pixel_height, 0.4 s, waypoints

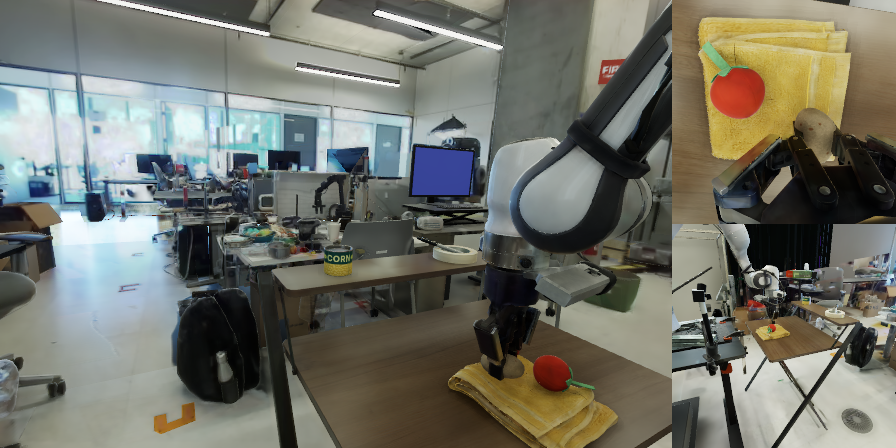R 274 303 468, 2 100 -2, -83 0 -55, 30. Camera 367, 1 18 98, 100 -4 0

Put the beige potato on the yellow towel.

R507382041502499501470
